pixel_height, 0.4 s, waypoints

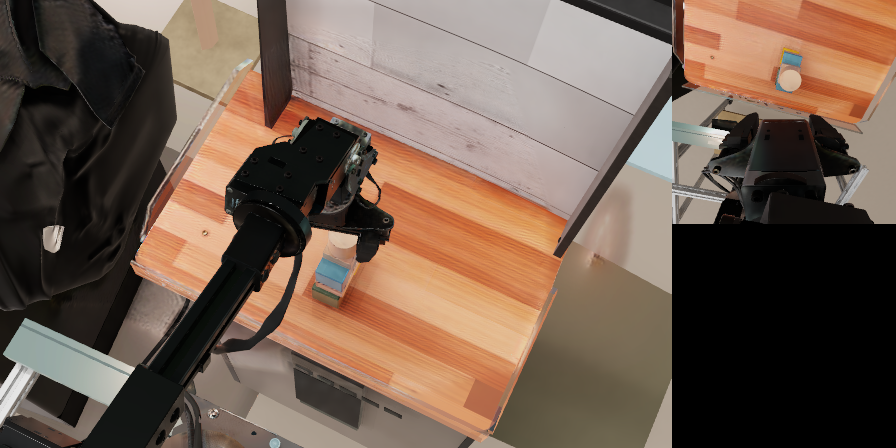R -7 701 267, 0 100 0, 98 0 -19, 54. Camera 887, 0 93 37, 100 0 0

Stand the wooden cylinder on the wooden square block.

done
